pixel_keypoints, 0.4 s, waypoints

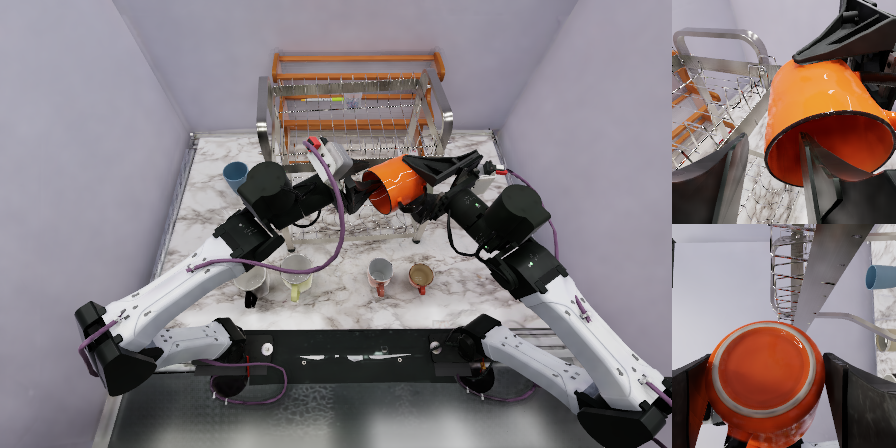R 137 -91 577, -58 -71 40, 0 48 87, 85. L 63 -92 569, 88 -47 11, 48 81 -35, 43. Camera 855, 0 -49 -87

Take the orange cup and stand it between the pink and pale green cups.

R619495500576411533570443471 L477471501537434513530418490
